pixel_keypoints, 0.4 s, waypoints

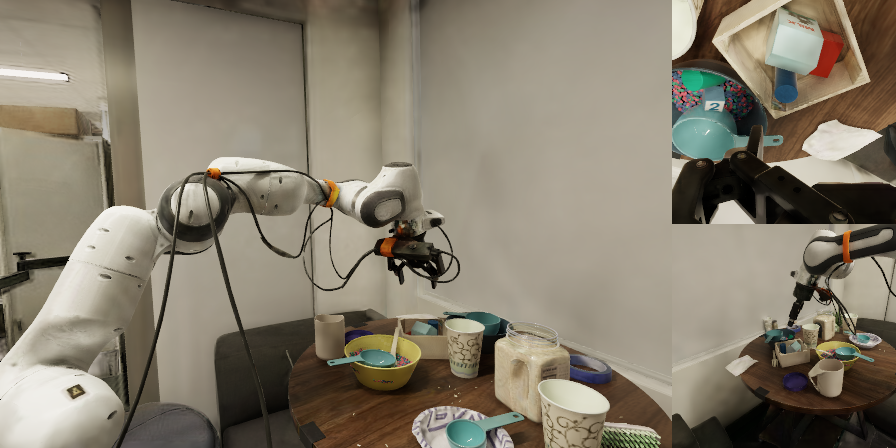R 225 169 896, 23 90 36, -82 -2 57, 88. Camera 406, -2 -100 -6

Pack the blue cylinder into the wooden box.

done
